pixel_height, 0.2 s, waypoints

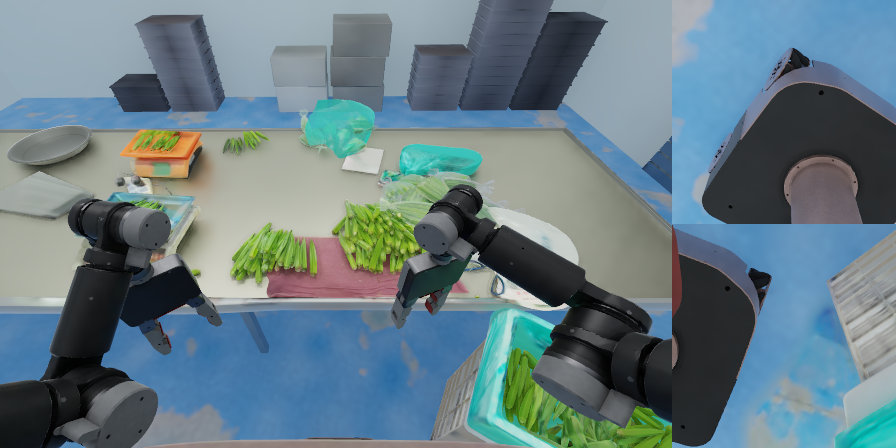R 209 749 365, -1 100 0, 94 1 34, 90. L -373 728 308, 0 100 -1, 85 1 53, 106. Base. Head 0 47. Camera 864, -1 73 69, 100 1 0

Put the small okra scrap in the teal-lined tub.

R414315115500501500502 L192333135499500500500 B519497501
